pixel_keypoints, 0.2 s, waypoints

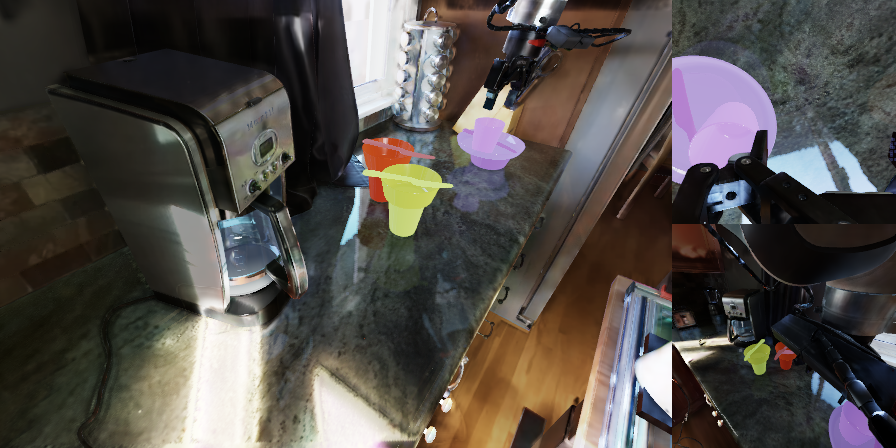R 386 -276 774, -12 80 59, -80 28 -53, 88. Camera 450, 1 -80 -61

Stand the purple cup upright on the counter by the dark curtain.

R683239542673318535651322535
